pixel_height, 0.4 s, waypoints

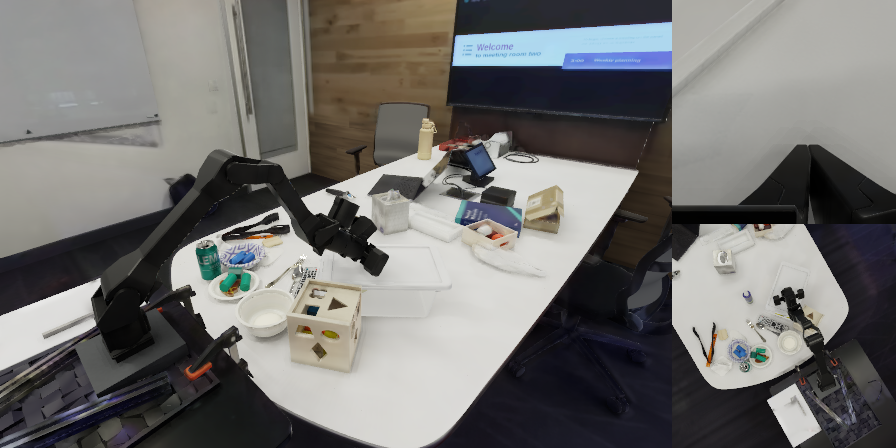R 102 500 797, 71 57 42, 52 -1 -86, 0. Camera 638, -1 45 90, 100 2 0

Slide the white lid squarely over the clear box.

R376255144499500502500
